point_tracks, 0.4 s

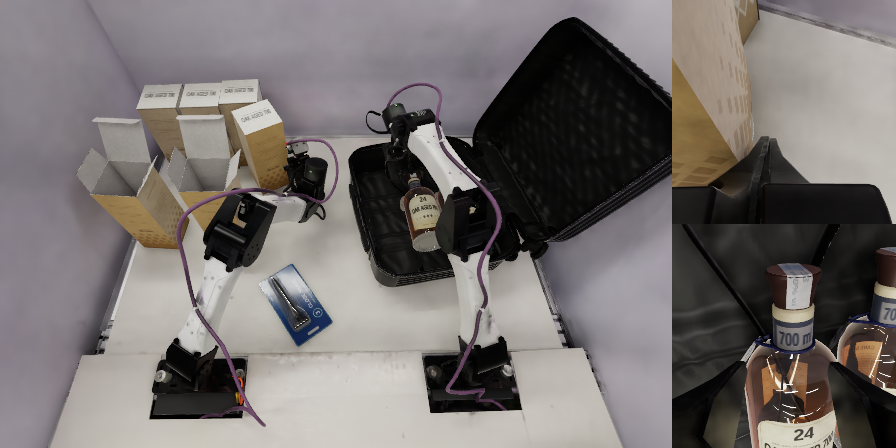R 211 -135 947, 26 14 96, 94 -25 -22, 59. L -133 -171 1044, -42 -65 63, 90 -36 23, 0. Camera 852, 1 -52 -85
0: (409.0, 162.5, 0.833)
1: (397.3, 179.8, 0.956)
2: (425.3, 171.8, 0.939)
10: (307.3, 191.7, 0.969)
11: (296.1, 167.7, 1.047)
12: (290.1, 169.8, 1.042)

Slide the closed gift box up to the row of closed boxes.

0: (409.0, 162.5, 0.832)
1: (397.2, 179.7, 0.956)
2: (425.3, 171.6, 0.939)
10: (302.7, 189.4, 0.969)
11: (289.3, 166.0, 1.044)
12: (283.3, 168.3, 1.038)
